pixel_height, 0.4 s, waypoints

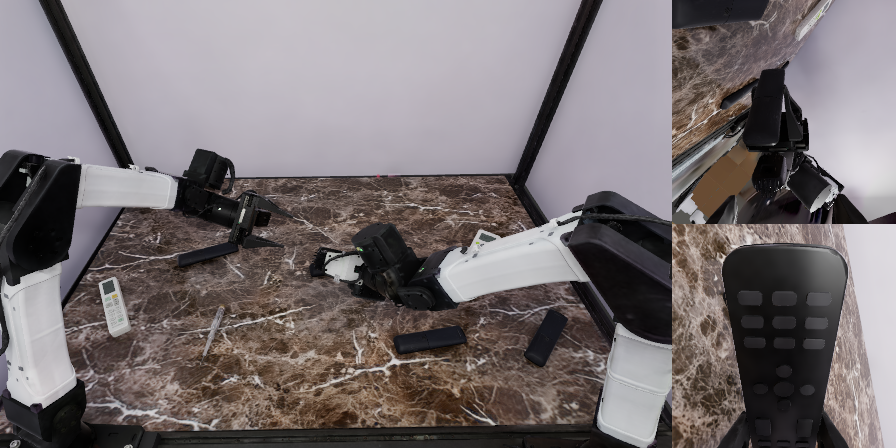R 40 574 504, -32 58 75, 23 -72 66, 37. L -108 505 531, 95 26 -17, 31 -74 59, 58. Camera 663, 0 68 74, 100 1 0

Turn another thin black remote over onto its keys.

R349251117509502510463 L283230158500500500499
